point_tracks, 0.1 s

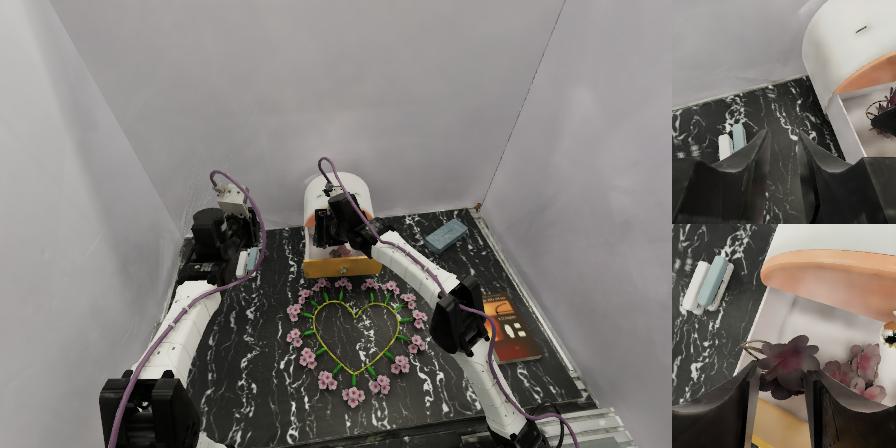R -41 35 933, -49 -10 87, 87 -11 48, 36. L -210 -2 819, 18 -54 82, 98 11 -15, 21. Camera 892, -3 -70 -72
0: (342.8, 242.2, 0.829)
1: (313.2, 237.4, 0.920)
2: (330.5, 235.0, 0.946)
10: (232.6, 252.3, 0.721)
11: (261.3, 224.3, 0.816)
12: (246.1, 222.6, 0.822)

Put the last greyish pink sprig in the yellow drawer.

0: (341.1, 248.0, 0.856)
1: (315.0, 244.7, 0.952)
2: (328.6, 242.7, 0.972)
10: (232.6, 252.4, 0.721)
11: (261.2, 224.2, 0.816)
12: (246.3, 222.6, 0.822)
